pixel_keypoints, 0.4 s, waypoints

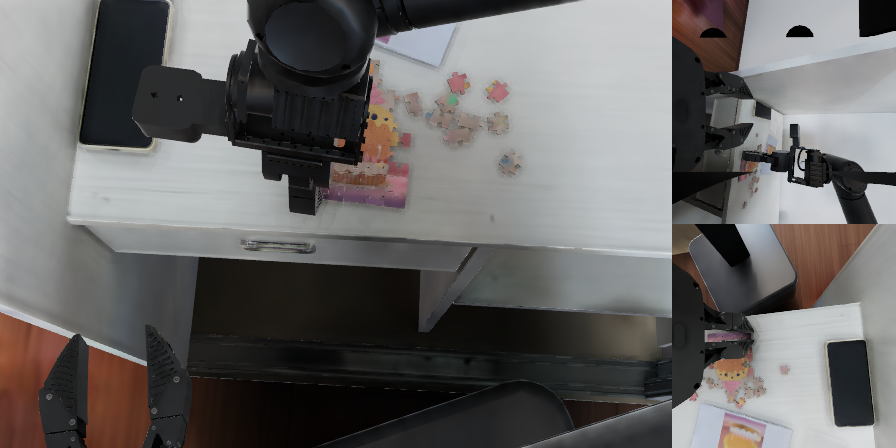R -25 -38 815, 0 25 97, 15 -96 25, 14. L -171 96 651, -14 -86 49, 99 -13 6, 50. Camera 797, 0 -25 -97

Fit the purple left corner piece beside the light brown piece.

R469380499470479497478408501 L284889500324675500240691500
